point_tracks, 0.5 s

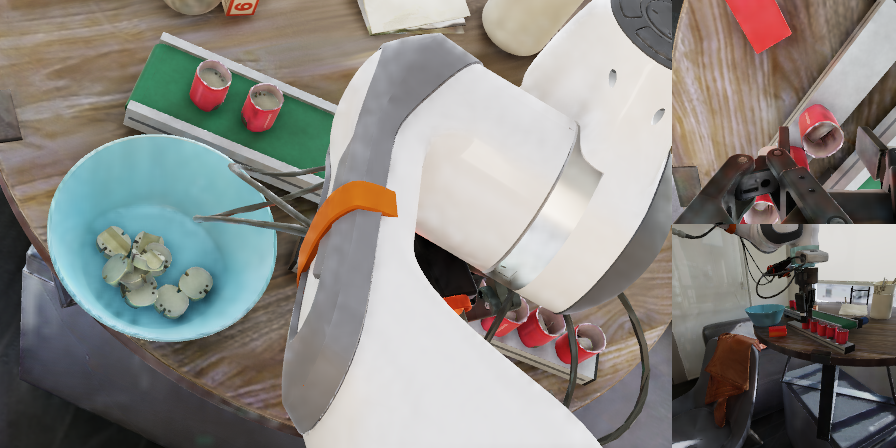R 78 42 779, -30 43 85, -31 -89 34, 55. Camera 711, 31 -43 -85
0: (490.3, 209.8, 0.677)
1: (443.5, 313.6, 0.766)
2: (412.8, 234.0, 0.792)

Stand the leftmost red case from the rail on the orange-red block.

0: (486.2, 213.7, 0.680)
1: (439.0, 316.3, 0.769)
2: (409.2, 237.1, 0.795)
